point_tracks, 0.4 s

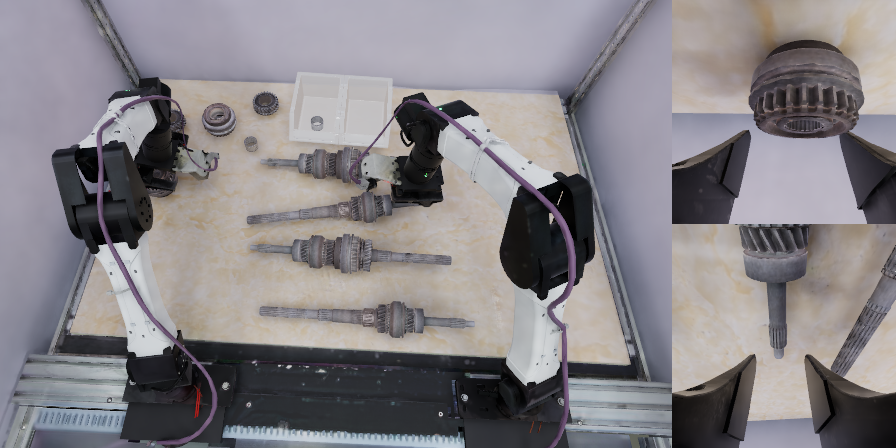R 185 -67 887, -10 39 92, -8 -92 38, 49. L -441 -127 950, -32 39 87, -6 90 -42, 90. Camera 840, 0 -46 -89
0: (440.8, 163.6, 0.777)
1: (424.9, 207.5, 0.874)
2: (419.9, 178.7, 0.900)
10: (138.5, 139.2, 0.846)
11: (137.4, 189.5, 0.926)
12: (149.5, 148.9, 0.973)

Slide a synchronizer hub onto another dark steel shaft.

0: (440.8, 163.6, 0.777)
1: (424.9, 207.3, 0.874)
2: (419.9, 178.8, 0.900)
10: (139.0, 143.4, 0.856)
11: (134.7, 192.6, 0.934)
12: (148.2, 152.2, 0.982)
